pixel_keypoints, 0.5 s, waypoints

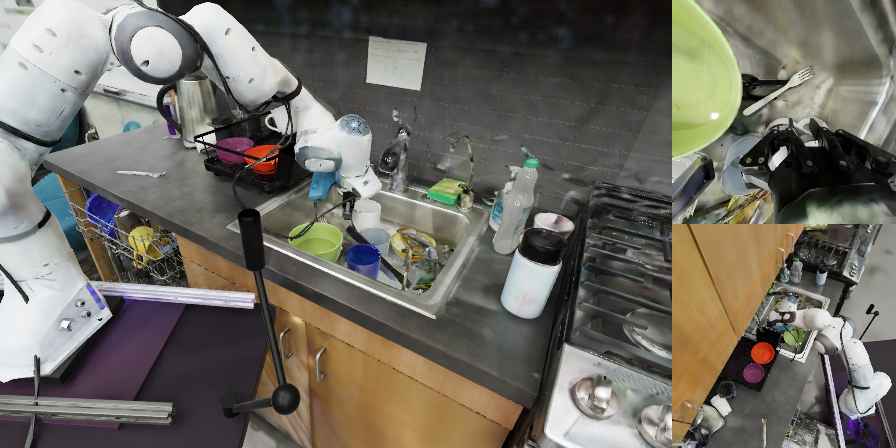R 36 -37 1095, -2 53 85, 12 -84 53, 34. Camera 644, 1 -84 -54

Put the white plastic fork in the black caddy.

R521444500520495497527470499
